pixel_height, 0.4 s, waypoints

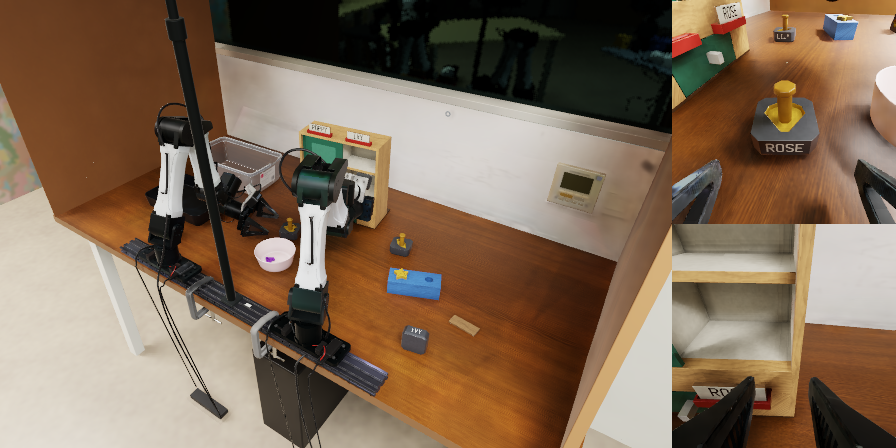R 86 763 1223, 44 23 87, 89 -1 -45, 40. L -215 868 1247, 93 30 -22, -23 0 -97, 92. Camera 901, 0 57 82, 100 1 0

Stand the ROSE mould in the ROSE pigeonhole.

R368204143479502509512 L270224033500501500501
